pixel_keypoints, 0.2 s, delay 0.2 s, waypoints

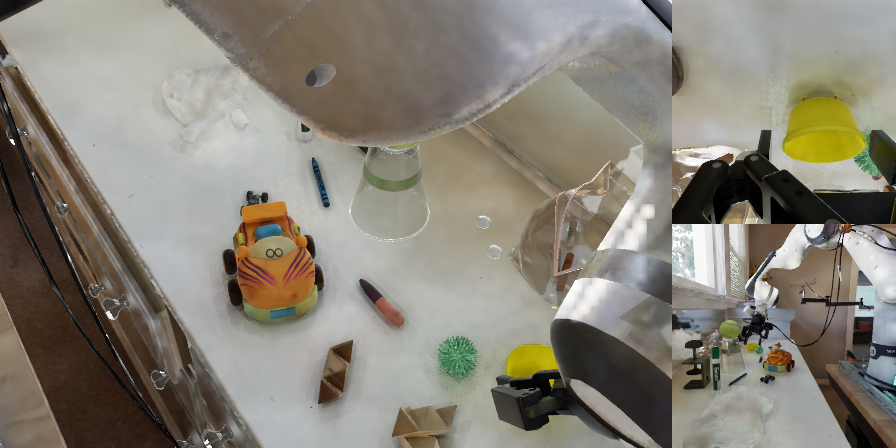R 188 137 653, -20 11 97, -94 26 -22, 74. Camera 603, 0 -69 -73

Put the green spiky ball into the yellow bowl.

R761598449740638448653692442
